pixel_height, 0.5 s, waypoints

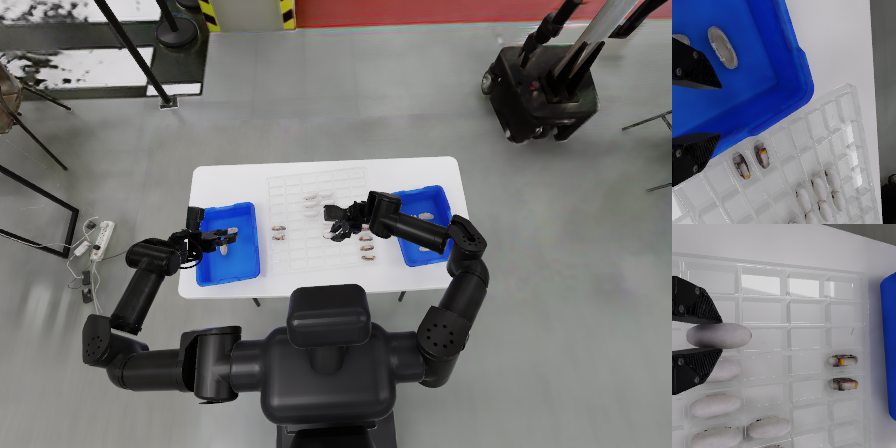R -9 1215 437, -45 89 -3, -8 -1 100, 22. L -396 1185 428, 38 79 48, 91 -23 -34, 40. Camera 1328, 0 93 37, 100 0 0

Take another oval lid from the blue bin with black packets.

R333236091502499473478 L221238095481475515501
